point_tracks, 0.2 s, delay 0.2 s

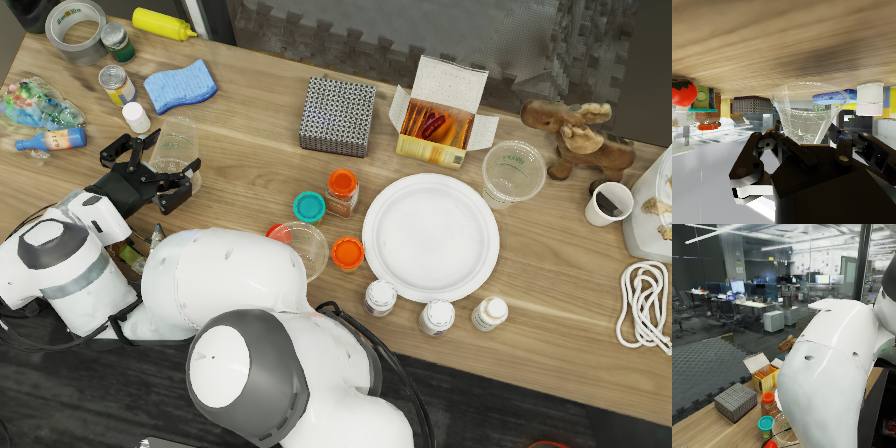R -248 -120 1092, 60 -60 53, -78 -59 20, 72. Camera 1082, 0 -30 -96
0: (122.3, 192.3, 1.029)
1: (201.3, 165.3, 1.083)
2: (158.8, 132.2, 1.101)

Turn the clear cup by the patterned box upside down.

0: (117.2, 206.7, 1.033)
1: (196.6, 180.9, 1.088)
2: (154.8, 146.4, 1.106)
